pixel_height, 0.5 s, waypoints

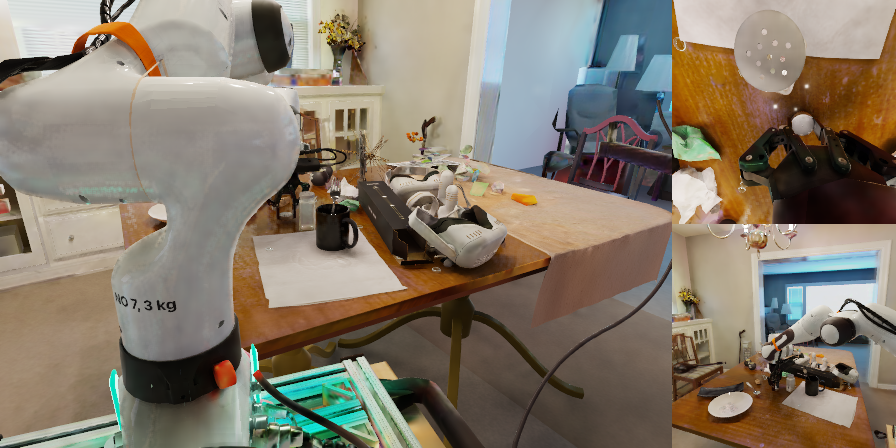R -141 397 1125, -1 100 -2, -96 -1 -30, 42. Camera 416, 0 35 94, 100 -1 0

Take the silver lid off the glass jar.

R286216012502502499515
